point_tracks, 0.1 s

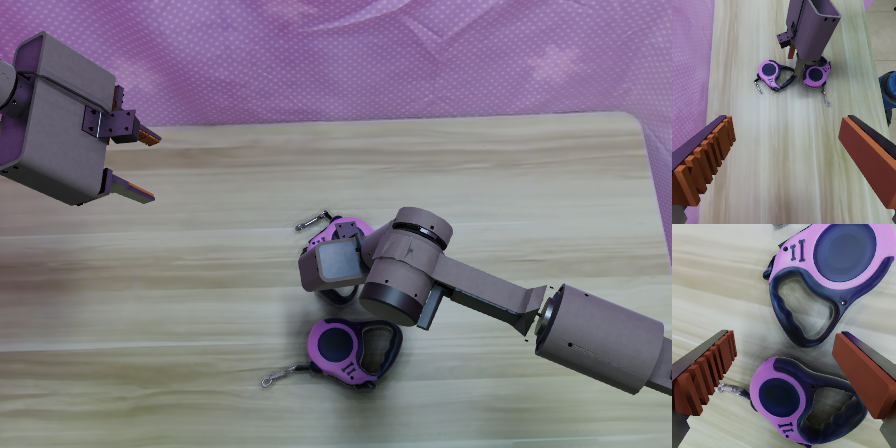R 2 67 1038, -28 21 94, 94 -12 31, 56. L -199 -60 817, 56 34 76, 0 91 -41, 61. Camera 1069, 0 -41 -91
0: (366.7, 259.4, 0.925)
1: (310.3, 279.0, 1.026)
2: (364.7, 271.1, 1.049)
10: (47.0, 114.4, 0.726)
11: (139.9, 200.8, 0.801)
12: (147.9, 132.0, 0.833)

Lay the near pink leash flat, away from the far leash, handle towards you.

0: (372.4, 261.3, 0.912)
1: (321.1, 281.8, 1.017)
2: (378.2, 283.9, 1.032)
10: (46.9, 114.3, 0.726)
11: (139.8, 201.2, 0.800)
12: (147.9, 131.5, 0.833)
